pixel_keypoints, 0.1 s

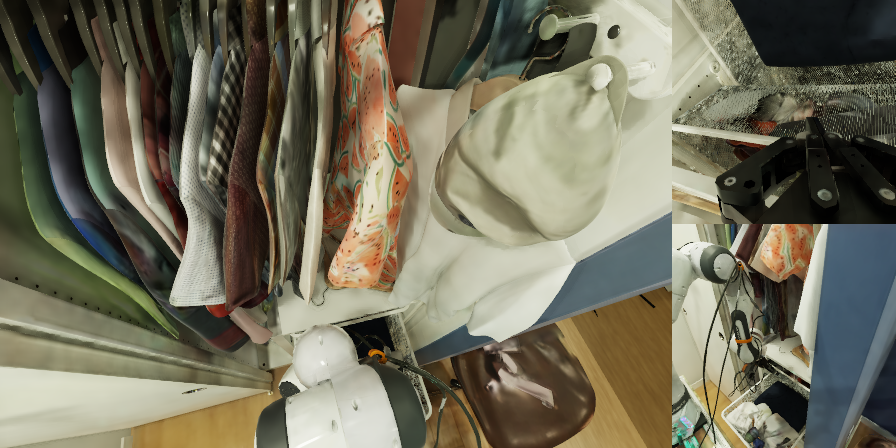R 7 370 1064, 34 -10 93, -94 6 35, 0. Camera 1036, 1 -48 -88

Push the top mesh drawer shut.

R494698490511678490505678490
